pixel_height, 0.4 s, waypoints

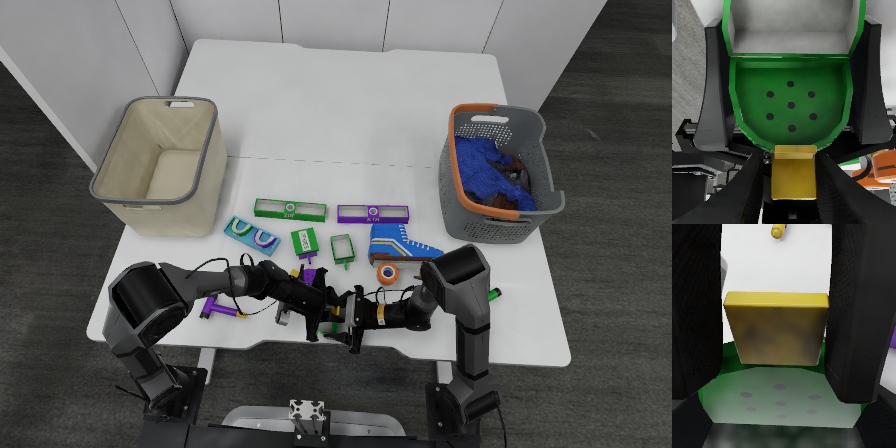R 12 957 282, -87 49 8, 10 1 100, 78. L 29 883 278, 71 70 -8, 11 0 99, 28. Camera 973, 2 86 51, 100 -2 0

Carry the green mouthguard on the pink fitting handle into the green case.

R330320017501499501512 L342311094500499498510
